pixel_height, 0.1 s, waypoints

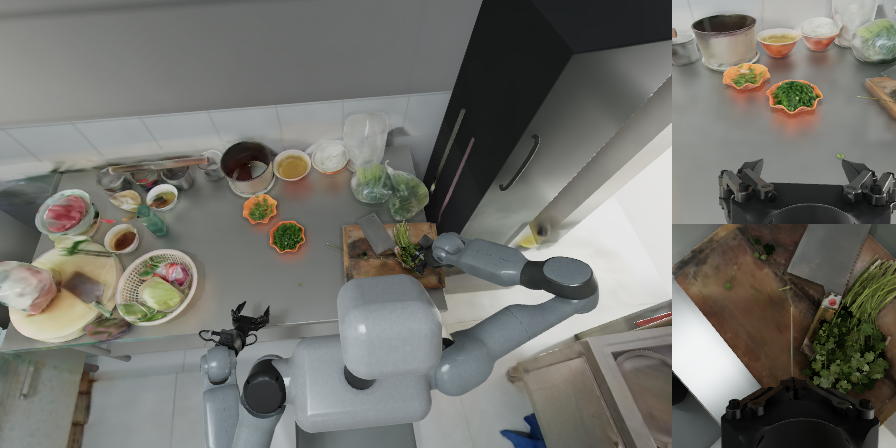R 278 1313 515, -18 97 13, 63 1 77, 2. L -314 1239 358, 16 57 80, 98 -1 -19, 89. Camera 1430, -2 87 48, 100 2 0

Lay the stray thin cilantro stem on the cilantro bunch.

R413261117501518499498
